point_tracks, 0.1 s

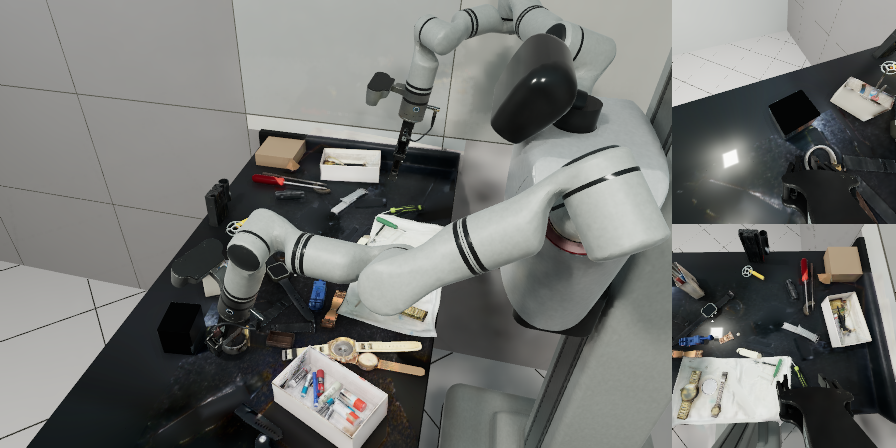R 145 -136 1263, -16 75 64, 27 -59 76, 62. L -210 227 987, -29 62 73, 59 -49 64, 24. Camera 804, -1 -79 -61
0: (408.8, 123.6, 1.187)
1: (393.1, 176.3, 1.232)
2: (399.4, 159.0, 1.295)
10: (233.3, 313.5, 0.899)
11: (232.3, 337.6, 1.001)
12: (215.1, 352.6, 0.973)

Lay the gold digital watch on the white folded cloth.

0: (408.8, 123.6, 1.187)
1: (393.1, 176.4, 1.232)
2: (399.5, 159.0, 1.295)
10: (233.9, 315.0, 0.903)
11: (230.0, 341.5, 1.000)
12: (220.3, 350.0, 0.984)
